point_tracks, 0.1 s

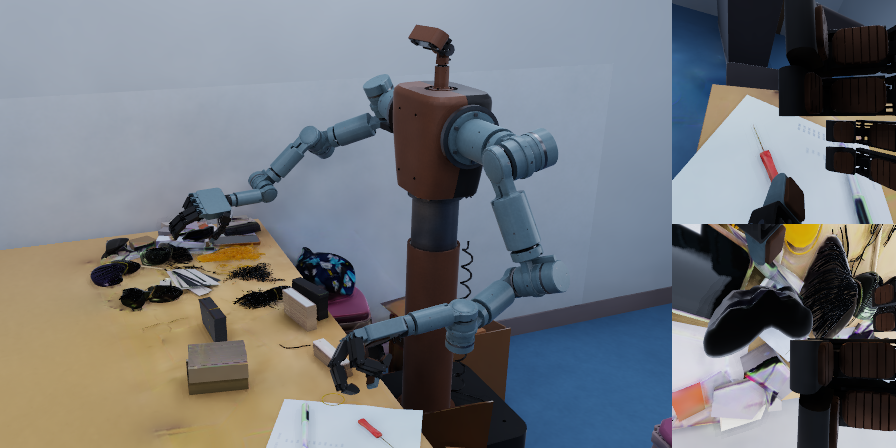R -455 34 2316, -30 78 55, 94 15 29, 107, tips -76 -54 120, -107 -174 113, -83 -188 109, -14 -81 61, 5 -92 53. L 54 332 1426, 20 96 -19, -75 2 -66, 36, tips -73 78 105, -76 124 112, -53 136 111, -12 83 61, 8 91 52. Camera 893, 0 -94 -34
0: (204.3, 205.2, 2.249)
1: (177.7, 231.3, 2.297)
2: (216.4, 237.1, 2.334)
3: (-0.076, -0.054, 0.120)
4: (-0.107, -0.174, 0.113)
5: (-0.083, -0.188, 0.109)
6: (-0.014, -0.081, 0.061)
7: (0.005, -0.092, 0.053)
10: (350.6, 329.6, 1.449)
11: (352.3, 390.9, 1.407)
12: (372.6, 386.0, 1.445)
13: (-0.073, 0.078, 0.105)
14: (-0.076, 0.124, 0.112)
15: (-0.053, 0.136, 0.111)
16: (-0.012, 0.083, 0.061)
17: (0.008, 0.091, 0.052)

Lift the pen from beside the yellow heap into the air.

0: (204.2, 206.6, 2.251)
1: (176.9, 232.2, 2.299)
2: (216.4, 237.8, 2.339)
4: (-0.106, -0.174, 0.113)
6: (-0.014, -0.082, 0.062)
10: (350.6, 329.5, 1.449)
11: (352.0, 391.0, 1.407)
12: (372.9, 385.9, 1.445)
14: (-0.075, 0.123, 0.111)
15: (-0.053, 0.135, 0.111)
16: (-0.012, 0.082, 0.061)
